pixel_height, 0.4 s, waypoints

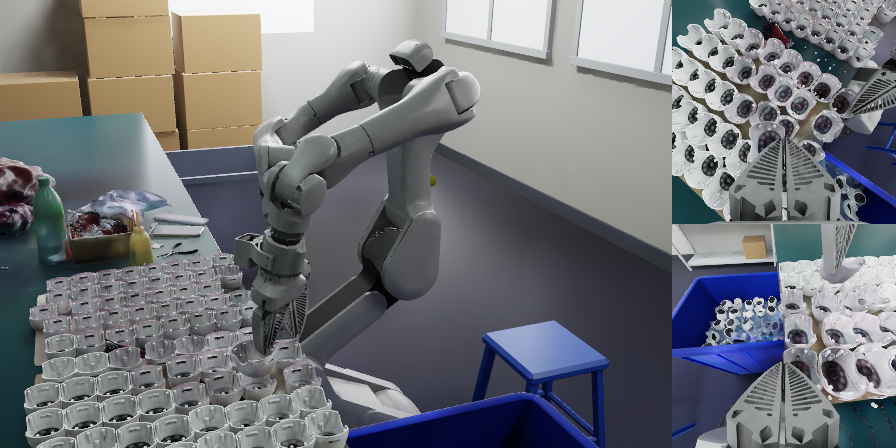R -87 764 1408, 15 82 -55, -97 0 -25, 3. L -134 685 1209, -20 97 14, 58 0 81, 3. Base. Camera 847, 0 34 94, 100 0 0

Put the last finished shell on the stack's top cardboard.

R295333081500501501512 L264346162500500500497 B500500500
